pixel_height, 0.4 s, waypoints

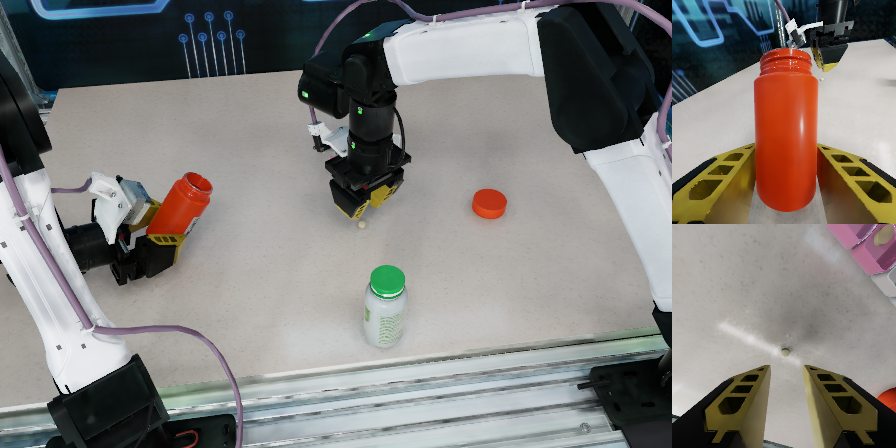R 40 579 625, -2 100 3, 78 0 62, 31. L -231 568 573, 77 26 58, 56 17 -81, 52. Camera 620, 0 70 71, 100 1 0

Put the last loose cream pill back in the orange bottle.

R365219017501501501501 L170227052500500500484
